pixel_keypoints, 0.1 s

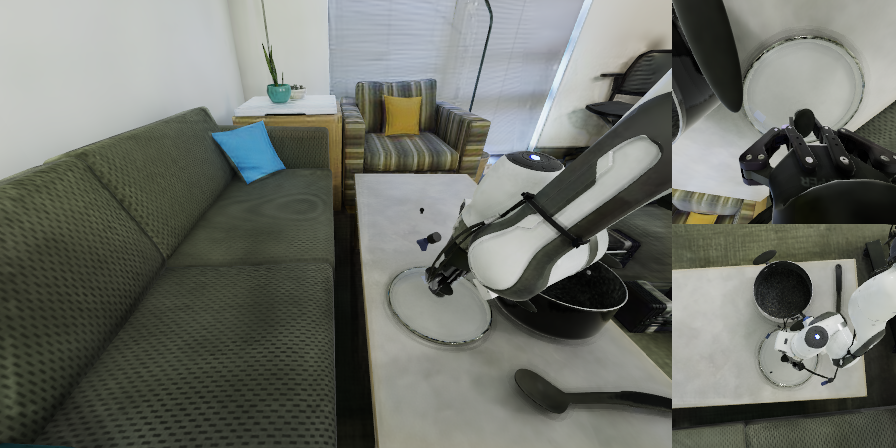R 243 143 625, -9 68 73, -91 24 -33, 36. Camera 521, -1 -84 -54

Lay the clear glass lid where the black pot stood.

R627548505607590497600594516
